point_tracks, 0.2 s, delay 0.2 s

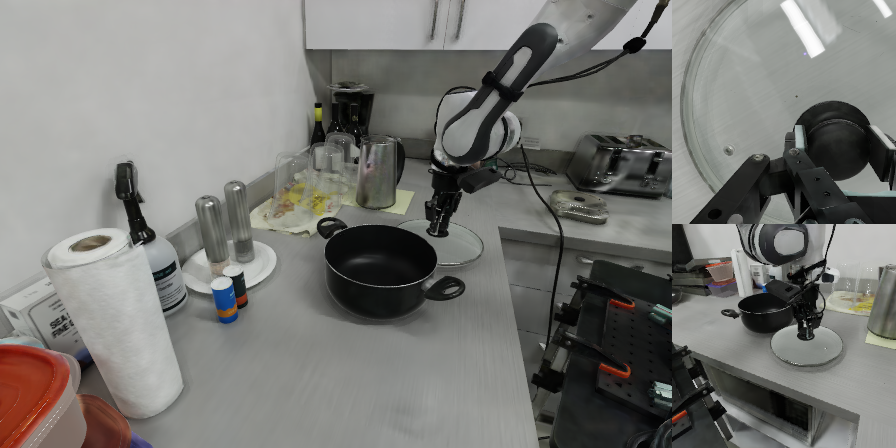R 278 11 878, 0 89 46, -77 30 -57, 46. Camera 492, 1 -88 -48
0: (446.0, 186.0, 0.822)
1: (446.3, 224.3, 0.896)
2: (431.9, 231.7, 0.859)

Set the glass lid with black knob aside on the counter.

0: (452.2, 168.0, 0.870)
1: (447.6, 207.4, 0.935)
2: (442.3, 209.8, 0.920)
